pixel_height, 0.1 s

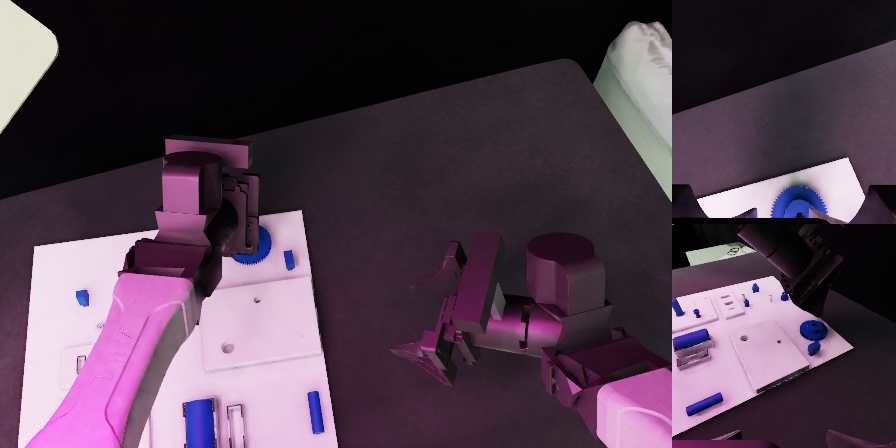R 93 661 217, -86 42 30, 33 0 94, 73. L -133 706 363, 8 68 73, 100 -1 -10, 45. Camera 769, 1 89 46, 100 -1 0

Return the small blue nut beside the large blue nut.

R411322108500500500501 L200228079502492500492
